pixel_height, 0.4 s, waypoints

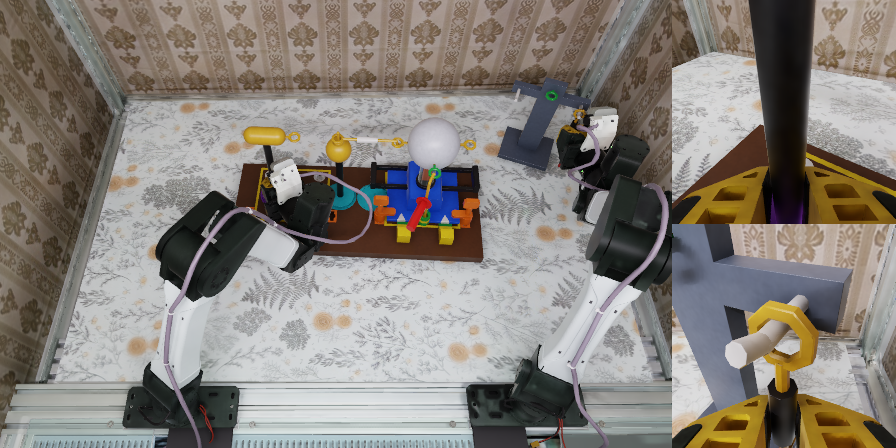R 462 833 692, -9 20 97, 100 1 9, 11. L -155 882 614, -48 18 86, 87 1 49, 15. Camera 959, -2 87 50, 100 3 0

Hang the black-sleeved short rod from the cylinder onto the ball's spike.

R579126142504517498489 L274180077500500500485
